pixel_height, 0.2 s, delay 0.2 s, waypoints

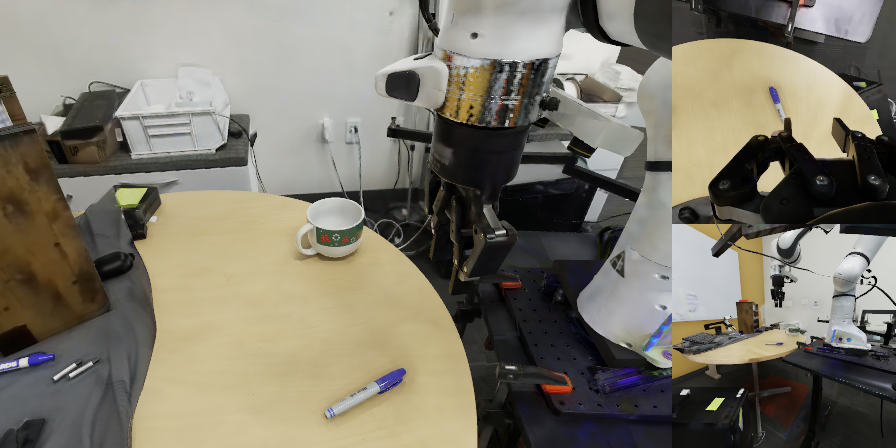R 118 288 333, 0 100 1, 17 1 -99, 50. Camera 568, 0 57 82, 100 0 0

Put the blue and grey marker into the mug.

R419292226499487506501
